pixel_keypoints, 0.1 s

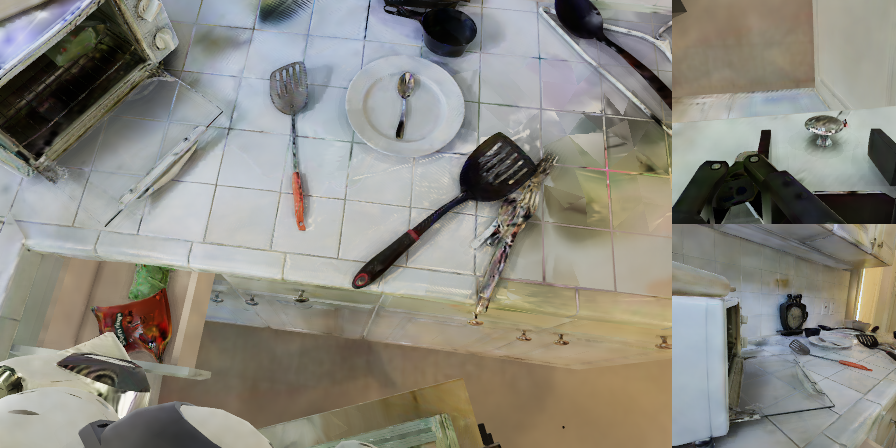R -383 265 828, -7 25 97, -98 -18 -3, 72. Camera 755, 0 -34 -94

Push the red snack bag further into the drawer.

R254716407309735417245723406
